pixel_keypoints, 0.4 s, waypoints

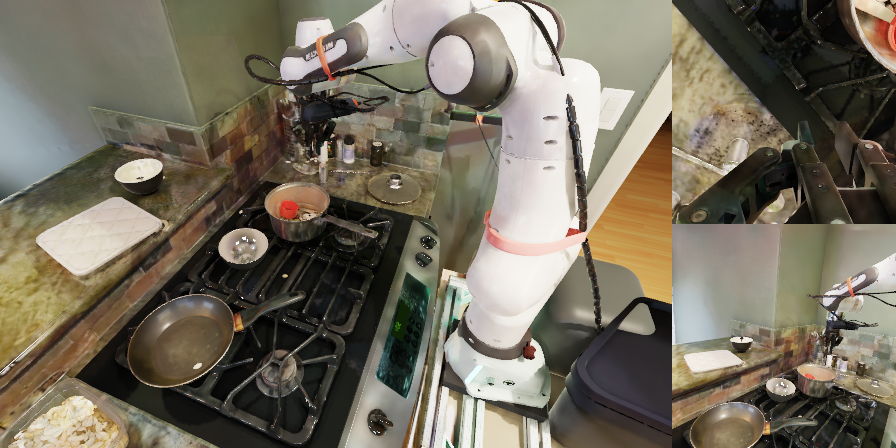R -65 -216 991, -3 74 67, -87 31 -39, 24. Camera 699, 0 -76 -66

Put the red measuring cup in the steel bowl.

R457361400463415419456430393
